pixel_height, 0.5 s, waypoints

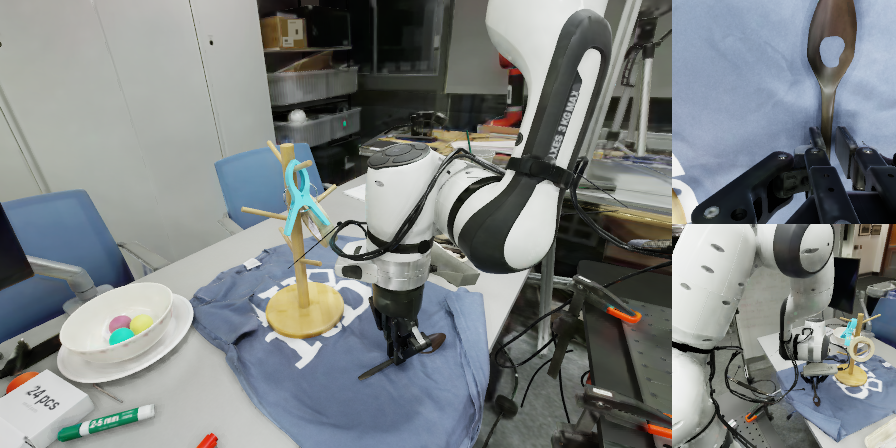R 83 445 396, 3 100 4, 45 2 -89, 16. Camera 470, -2 45 90, 100 4 0

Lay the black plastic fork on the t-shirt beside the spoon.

R404314080503512501499
